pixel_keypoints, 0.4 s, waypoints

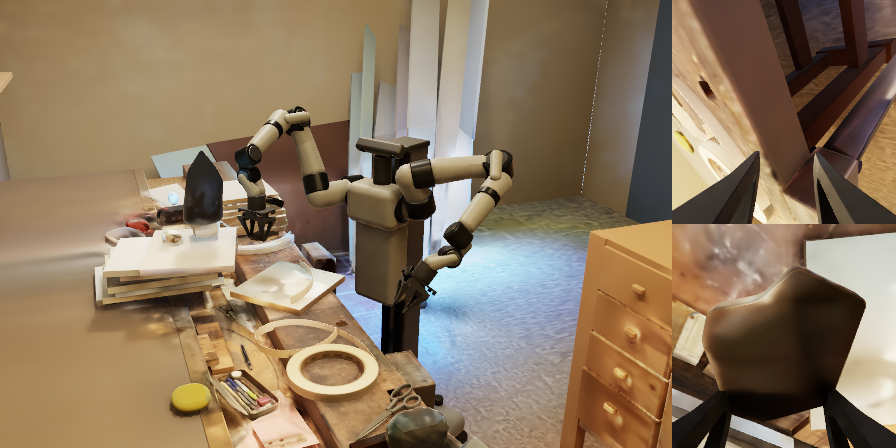R -244 37 2027, -2 95 30, 82 19 -54, 55. L 174 222 1769, -60 80 1, 79 59 16, 34. Base. Camera 913, 0 -94 -34

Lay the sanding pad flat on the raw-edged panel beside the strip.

R433491478429545472438548484 L590569500572631500555612500 B500500500
